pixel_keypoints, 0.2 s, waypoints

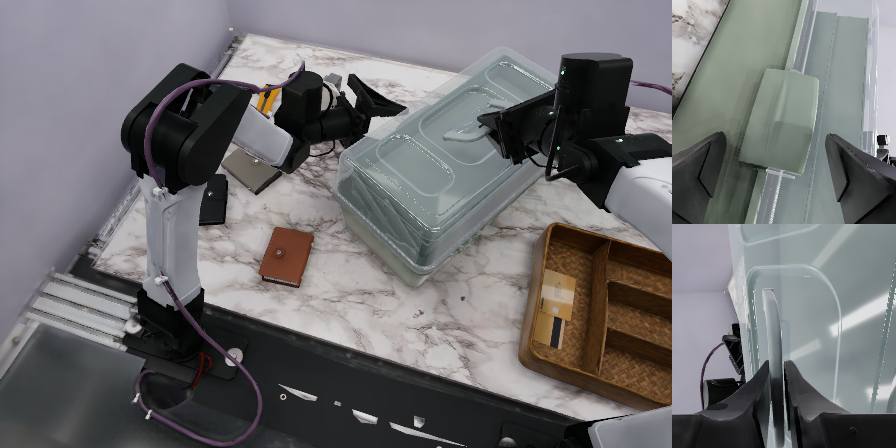R 238 -160 668, -8 -45 89, 39 81 44, 9. L 105 -181 812, 89 -25 38, 15 -63 -76, 79. Camera 714, -1 -52 -85

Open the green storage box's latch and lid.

R690381503651339506655357500 L500383519561331516549396520
